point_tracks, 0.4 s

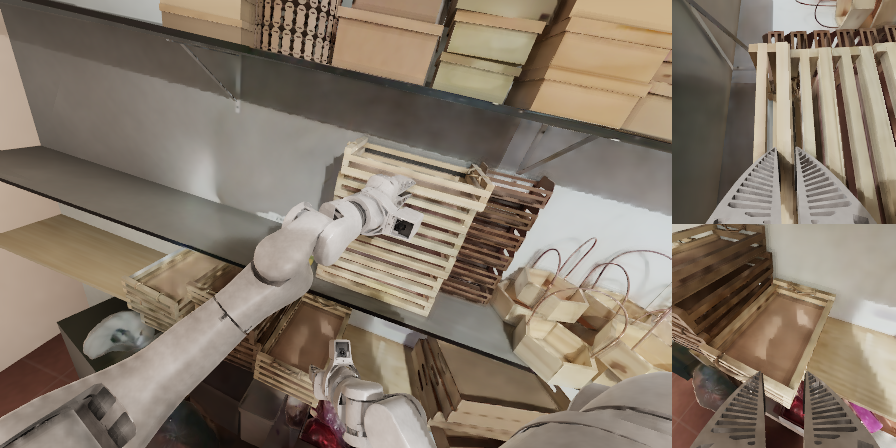R -37 411 768, -25 29 92, 97 10 23, 52. L 171 -85 645, 59 -30 75, -19 85 49, 20. Base. Head -29 31. Camera 925, 20 -86 -46
0: (333.1, 379.1, 0.657)
1: (310.4, 369.3, 0.759)
2: (335.3, 368.7, 0.776)
10: (384.9, 200.1, 0.555)
11: (405.1, 195.9, 0.655)
12: (410.5, 180.7, 0.635)
base: (0.000, 0.000, 0.000)
head: (-0.505, 0.539)

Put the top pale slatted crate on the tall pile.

0: (333.1, 379.1, 0.657)
1: (310.3, 369.4, 0.759)
2: (335.4, 368.7, 0.776)
10: (383.1, 200.8, 0.556)
11: (404.7, 192.9, 0.651)
12: (407.4, 185.3, 0.642)
head: (-0.505, 0.538)
